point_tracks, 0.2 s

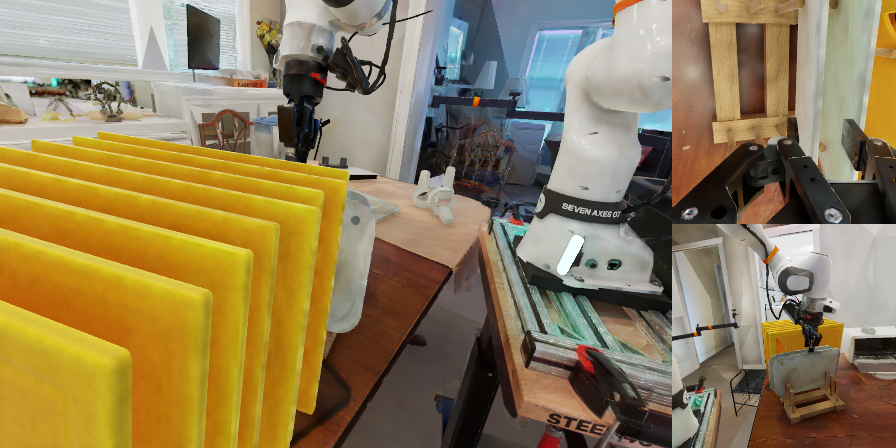R -71 -106 581, -12 98 16, -26 13 -96, 38. Camera 420, 7 -91 -41
0: (303.2, 94.7, 0.561)
1: (302.1, 165.6, 0.608)
2: (289.8, 164.0, 0.553)

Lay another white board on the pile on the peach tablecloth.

0: (297.1, 120.0, 0.565)
1: (295.4, 188.3, 0.613)
2: (282.7, 189.0, 0.557)
